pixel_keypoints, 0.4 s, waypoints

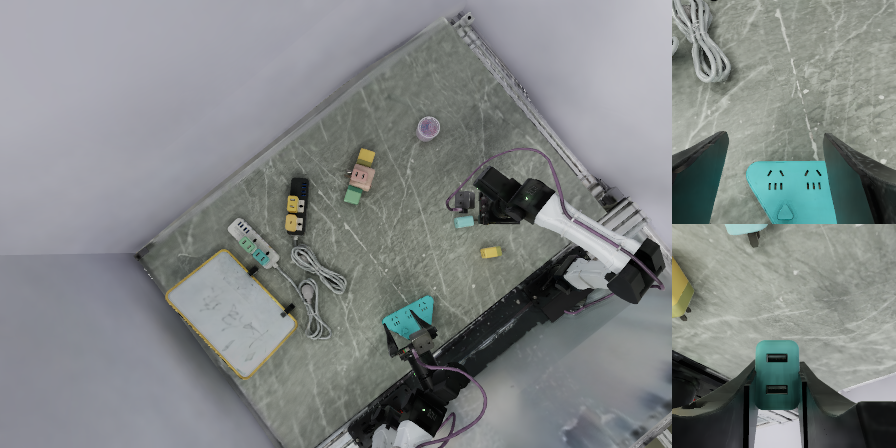R 435 -33 1248, -1 8 100, 2 -100 8, 27. L 157 240 1192, -43 -83 36, 89 -45 4, 71. Camera 1347, 0 -8 -100

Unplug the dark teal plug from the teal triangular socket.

R682471552675488545675472545 L532659505540584516502597514
